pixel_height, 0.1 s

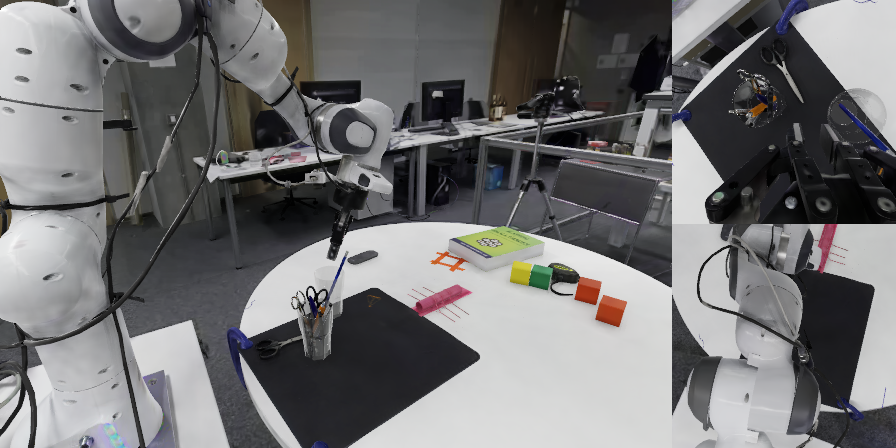R -21 376 775, -32 93 -18, 8 22 97, 24. Camera 579, -1 37 93, 100 3 0

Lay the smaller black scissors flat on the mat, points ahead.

R337259197495506512501
